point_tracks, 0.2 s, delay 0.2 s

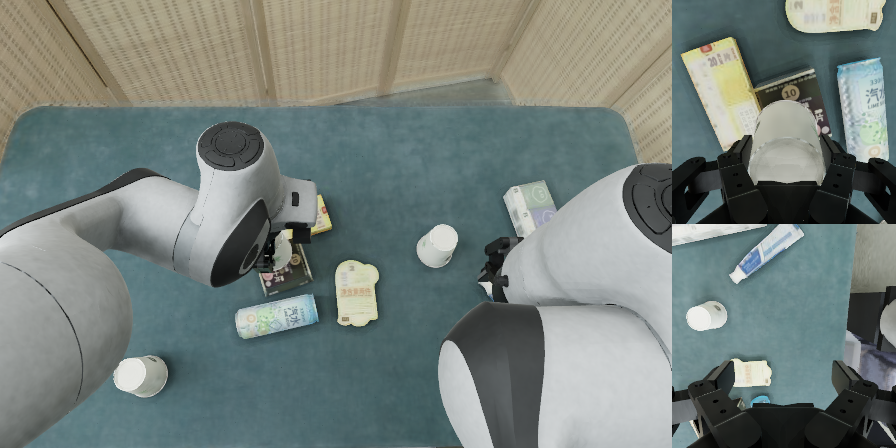R 193 112 557, -1 37 93, 2 93 -37, 85. L -116 34 783, -2 36 93, 1 93 -36, 60. Camera 870, 2 -35 -93
0: (532.6, 292.5, 0.445)
1: (486.0, 273.2, 0.576)
2: (498.5, 358.5, 0.538)
10: (259.4, 217.7, 0.671)
11: (268.3, 265.7, 0.768)
12: (270.1, 222.0, 0.797)

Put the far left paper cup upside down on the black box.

10: (265.5, 230.8, 0.682)
11: (273.6, 276.1, 0.780)
12: (275.1, 232.7, 0.808)
